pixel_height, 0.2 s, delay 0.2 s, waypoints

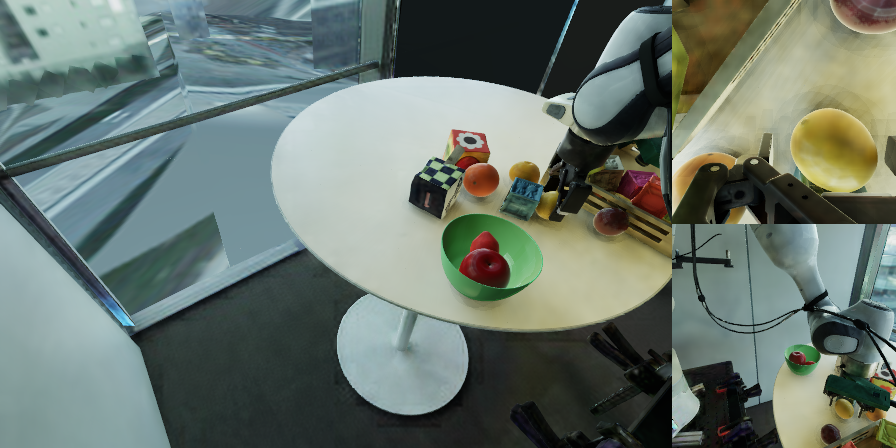R 431 479 511, 0 100 0, -26 0 -96, 80. Camera 506, 0 72 69, 100 0 0

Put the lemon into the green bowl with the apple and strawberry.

R549210016500501500499
